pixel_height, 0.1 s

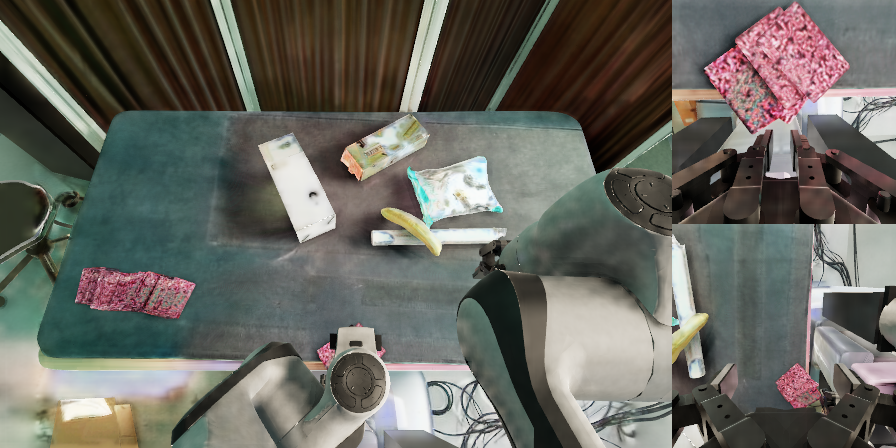R 229 565 118, -2 100 -3, 0 -3 -100, 85. L 31 810 8, 2 100 0, 100 -2 -3, 17. Camera 866, -1 91 41, 100 1 0

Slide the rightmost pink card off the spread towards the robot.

L358368055499526502501
